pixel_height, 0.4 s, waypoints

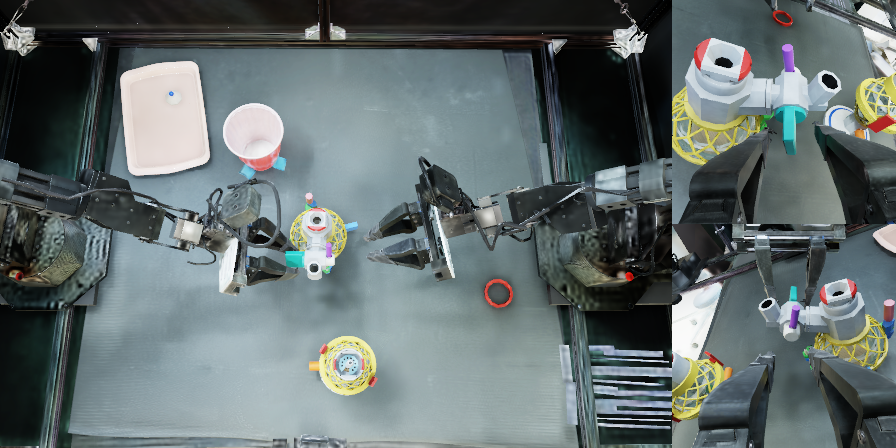R 61 778 184, -94 29 -17, -6 35 93, 24. L -62 816 169, 88 45 -15, 5 -39 -92, 29. Camera 934, 1 96 27, 100 -1 0

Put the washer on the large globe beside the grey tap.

R373247156500500500501 L264255143499500499501
